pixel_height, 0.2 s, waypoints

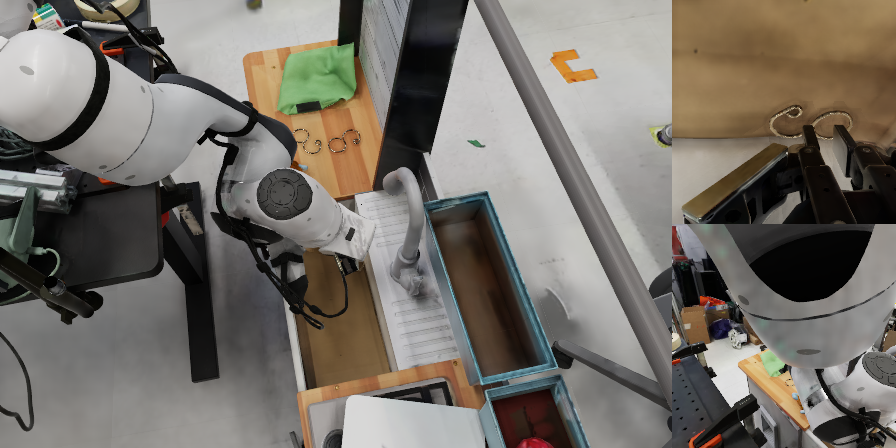R 22 871 391, 26 94 20, -36 -9 93, 20. Camera 959, 0 89 45, 100 0 0

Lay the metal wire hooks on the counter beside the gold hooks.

R349248090500501500499
